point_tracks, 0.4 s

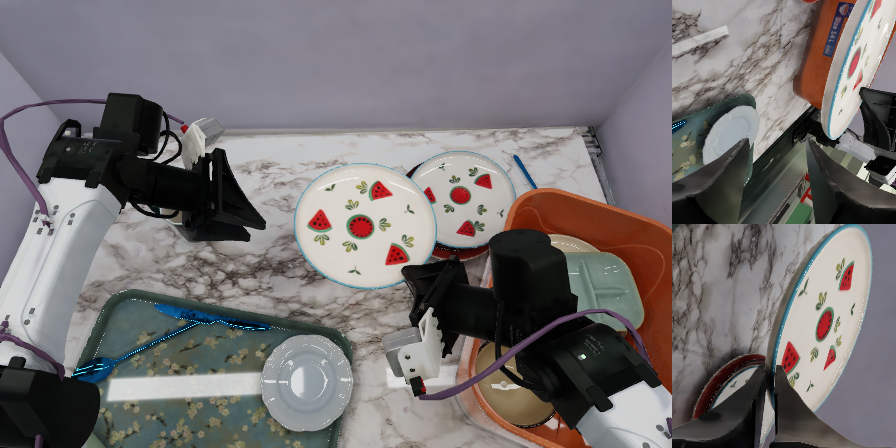R 97 73 591, -74 -7 67, -35 -81 -47, 7. L -126 -1 634, 78 14 61, 61 -38 -69, 45. Camera 772, 0 -45 -89
0: (495.1, 293.6, 0.511)
1: (410.3, 285.7, 0.597)
2: (404.9, 270.6, 0.585)
10: (165.3, 210.4, 0.561)
11: (260.6, 214.6, 0.612)
12: (239.3, 232.0, 0.657)

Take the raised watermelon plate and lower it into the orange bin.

0: (560.3, 319.9, 0.476)
1: (467.2, 302.4, 0.572)
2: (464.7, 289.2, 0.566)
10: (130.0, 201.9, 0.536)
11: (227.8, 206.9, 0.601)
12: (210.4, 218.8, 0.634)
